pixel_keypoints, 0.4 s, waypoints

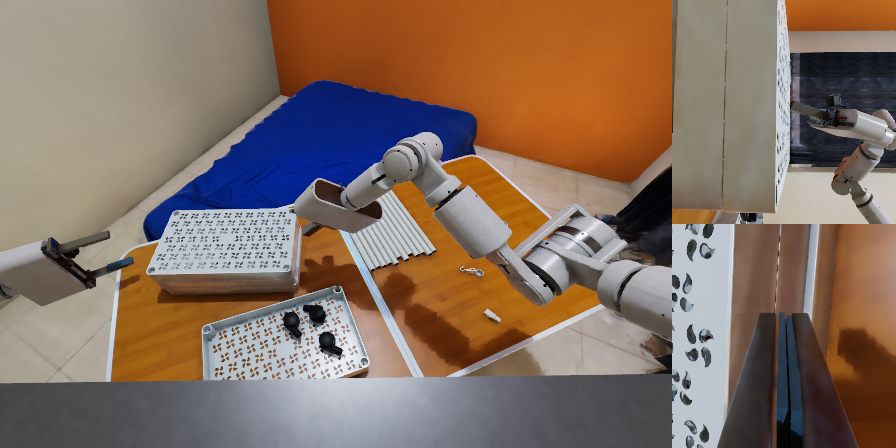R -67 17 700, -53 35 77, 85 27 46, 0. L -507 60 669, 87 -35 34, 4 -64 -77, 94. Base. Camera 668, 0 -64 -77

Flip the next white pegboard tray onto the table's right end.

R494486513465512511472515511 L227566509274510504301555512 B500500500
